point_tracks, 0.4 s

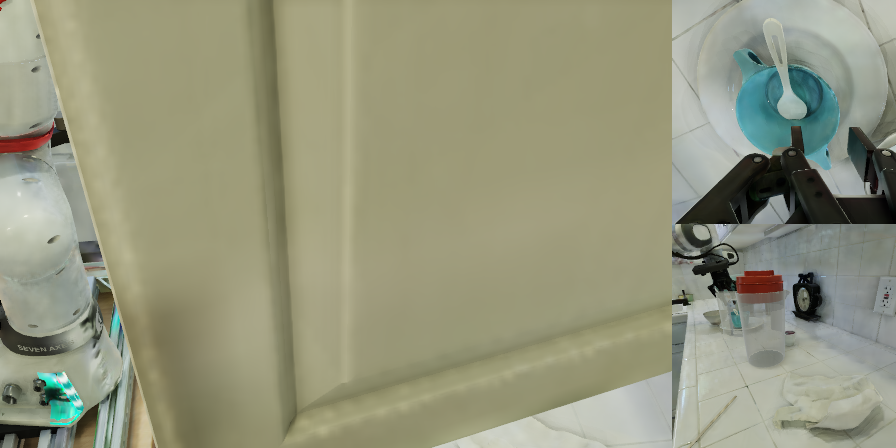R 102 -181 1286, 19 72 67, -91 -12 39, 38. Camera 829, 0 -76 -65
0: (385.8, 56.0, 1.205)
1: (412.6, 118.5, 1.274)
2: (380.0, 116.1, 1.297)

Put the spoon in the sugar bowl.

0: (407.3, 80.5, 1.107)
1: (426.2, 138.3, 1.198)
2: (390.4, 133.2, 1.211)
